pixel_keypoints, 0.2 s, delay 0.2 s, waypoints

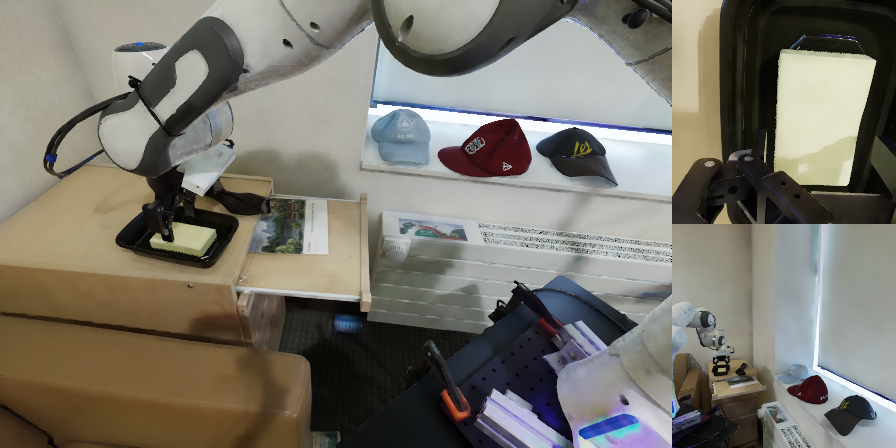R -329 5 683, -15 74 65, -19 63 -76, 76. Camera 506, 7 -77 -64

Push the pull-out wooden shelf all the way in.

R364396465389460464357498449
